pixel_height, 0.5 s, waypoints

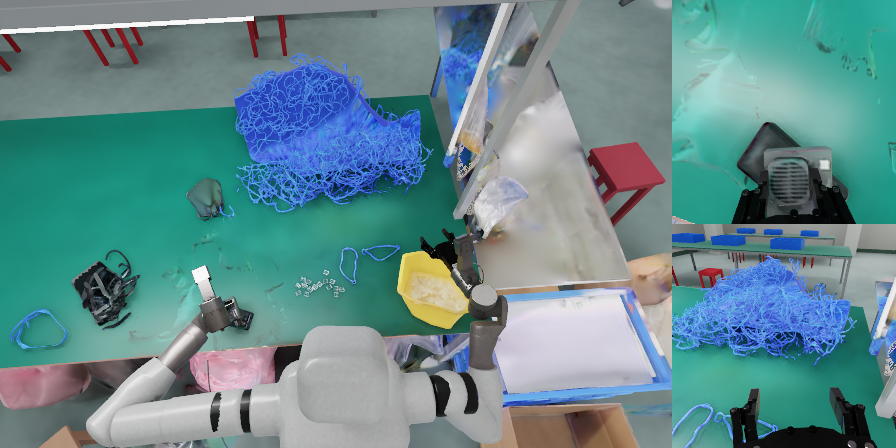R 302 1077 571, -35 25 90, 93 -1 36, 70. L -390 1275 409, -19 90 39, 90 -1 44, 41. Camera 1359, 0 87 50, 100 0 0

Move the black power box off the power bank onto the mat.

L219303117502500501459
